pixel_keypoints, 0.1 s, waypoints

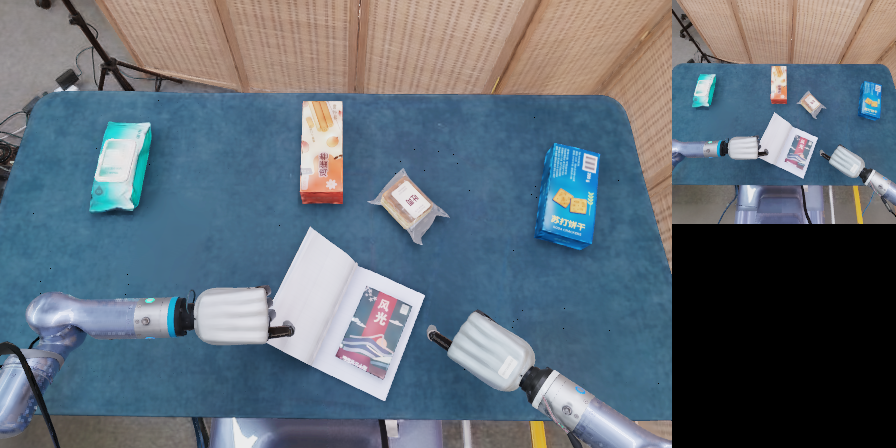R 216 201 725, -11 33 94, -90 -43 4, 97, tips -34 68 137, -44 152 145, -40 75 88, -58 70 83, -71 71 70. L -102 166 714, 40 38 83, 91 -5 -41, 34, tips 2 92 120, 20 126 146, 25 77 92, 37 78 76, 51 81 62. Camera 843, 0 -37 -93

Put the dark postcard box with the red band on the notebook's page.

R671672493669704495602655494t500501500i500499500 L395626500452650501426649498t500500500i500500500
